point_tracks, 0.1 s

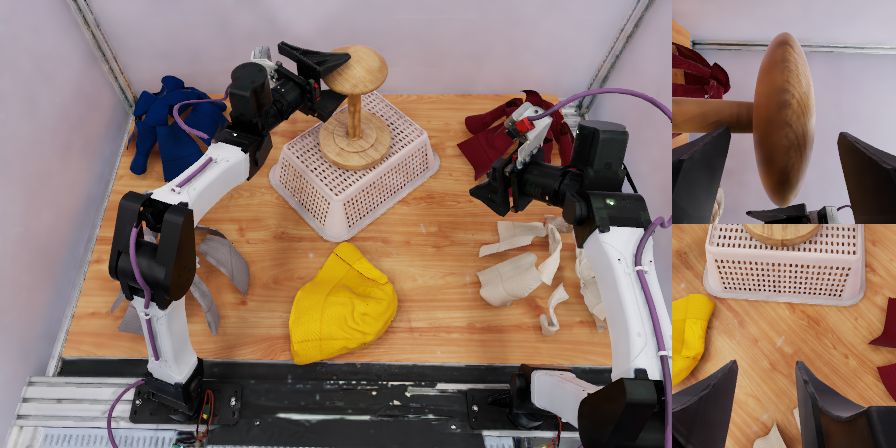R 250 -71 832, -64 -32 69, 70 -61 37, 43. L 9 -270 896, 67 -65 36, -3 -51 -86, 80. Camera 951, -2 -51 -86
0: (551.7, 202.9, 0.749)
1: (472.9, 192.8, 0.820)
2: (495.3, 171.2, 0.844)
10: (294.7, 112.4, 0.852)
11: (340.6, 52.8, 0.853)
12: (341.6, 95.4, 0.939)

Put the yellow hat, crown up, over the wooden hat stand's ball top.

0: (534.3, 216.1, 0.740)
1: (457.8, 204.2, 0.815)
2: (480.7, 183.0, 0.836)
10: (294.7, 112.7, 0.853)
11: (341.2, 53.4, 0.852)
12: (341.9, 95.9, 0.939)
